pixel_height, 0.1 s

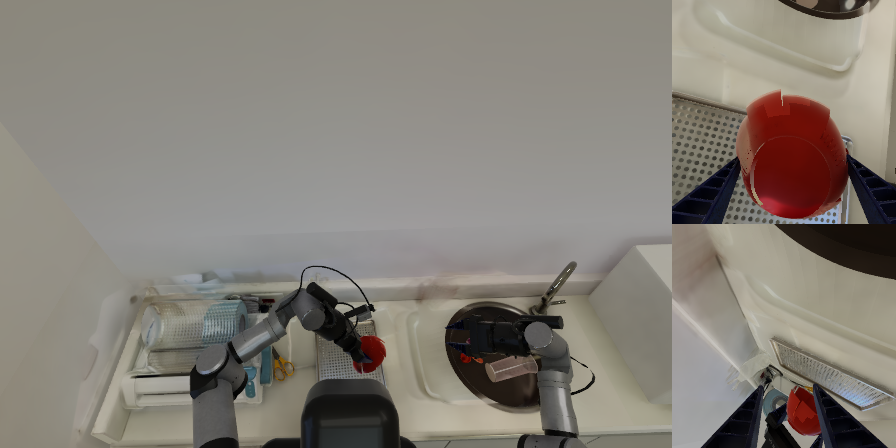R 322 1056 515, -63 65 42, 0 53 -84, 43. L 56 1065 479, 64 77 -5, 28 -30 -91, 89. Camera 1191, -2 72 69, 100 3 0

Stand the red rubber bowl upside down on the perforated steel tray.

R452337129499501494504 L363354117505507509493
